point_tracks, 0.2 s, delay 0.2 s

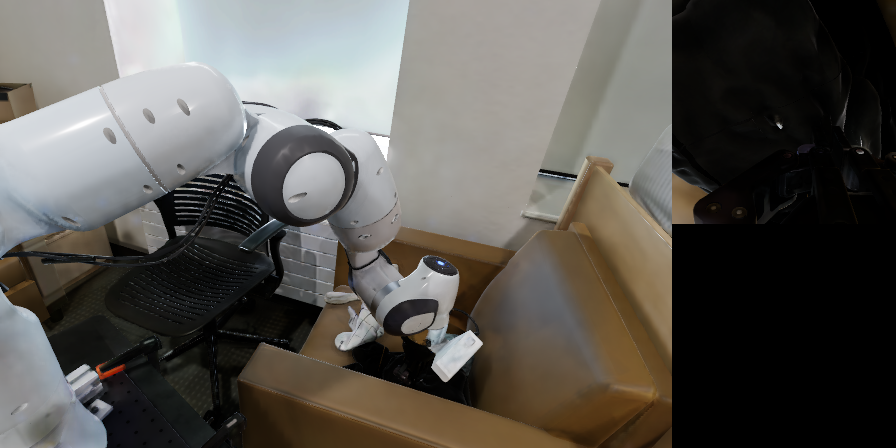R 176 376 853, -6 87 49, -75 29 -60, 9. Camera 818, 6 -87 -49
0: (419.2, 347.3, 0.794)
1: (414.0, 379.3, 0.862)
2: (406.3, 386.1, 0.844)

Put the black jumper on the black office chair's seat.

0: (424.1, 322.9, 0.757)
1: (416.9, 359.4, 0.822)
2: (411.4, 363.9, 0.810)
